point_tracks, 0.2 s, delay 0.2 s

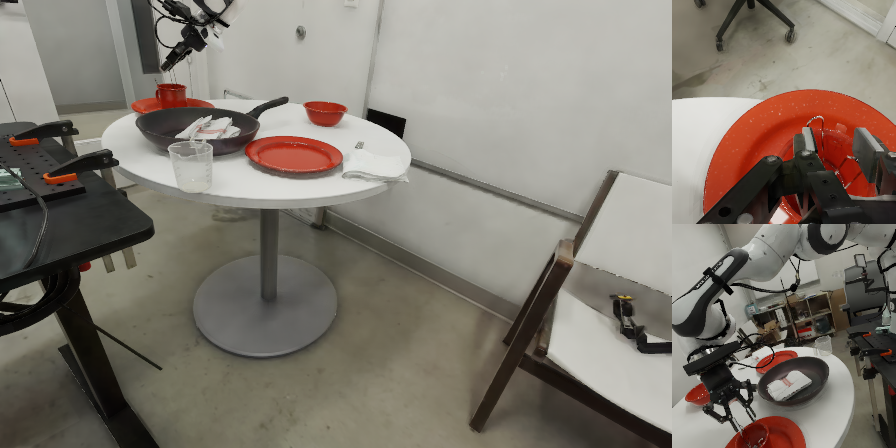R -543 -501 1071, -79 56 26, -9 -53 84, 34. Camera 336, 11 -85 -52
0: (191.6, 41.4, 1.039)
1: (163.5, 68.8, 1.048)
2: (169.1, 66.5, 1.094)

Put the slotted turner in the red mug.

0: (200.0, 16.2, 1.000)
1: (171.8, 46.0, 1.012)
2: (176.9, 43.9, 1.056)
